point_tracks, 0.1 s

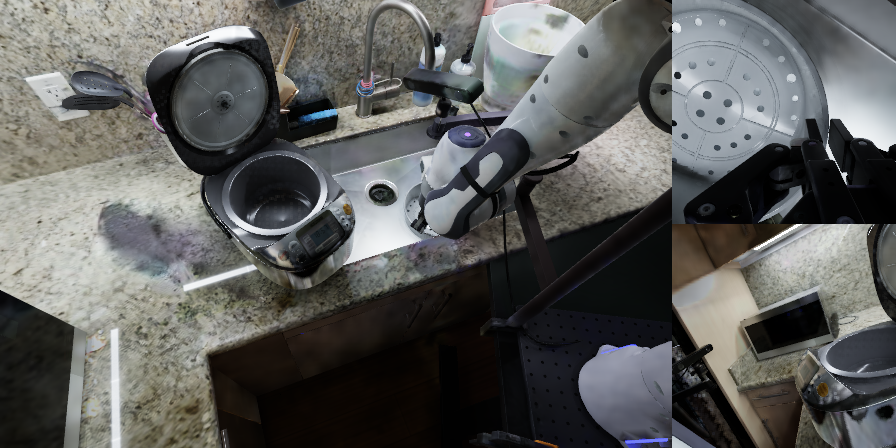R 231 8 951, -3 51 86, -65 64 -40, 10. Camera 876, 0 -54 -84
0: (433.9, 201.9, 0.847)
1: (425.0, 223.3, 0.957)
2: (418.7, 230.6, 0.944)

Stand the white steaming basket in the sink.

0: (432.7, 205.1, 0.849)
1: (421.4, 227.0, 0.957)
2: (417.3, 231.9, 0.948)
